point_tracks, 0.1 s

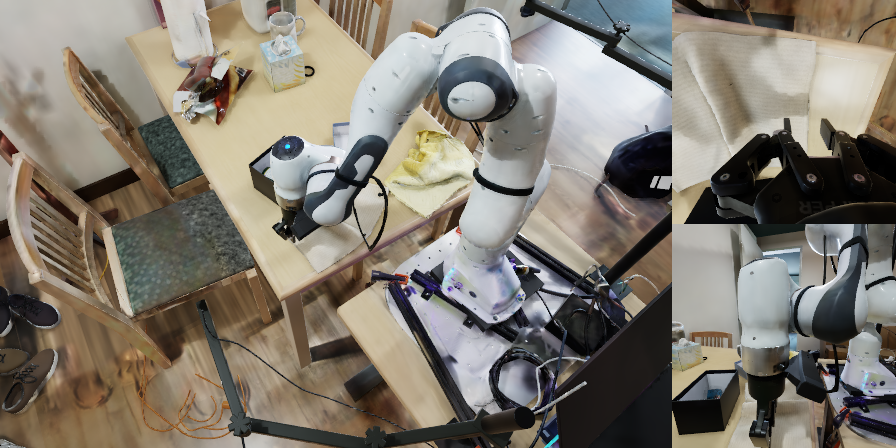R -99 27 1258, 0 54 84, -78 53 -34, 42. Camera 1133, 0 -54 -84
0: (296.0, 208.5, 1.157)
1: (308.4, 227.9, 1.268)
2: (290.1, 240.1, 1.247)

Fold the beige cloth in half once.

0: (295.9, 211.1, 1.163)
1: (308.4, 230.0, 1.274)
2: (289.9, 242.4, 1.253)
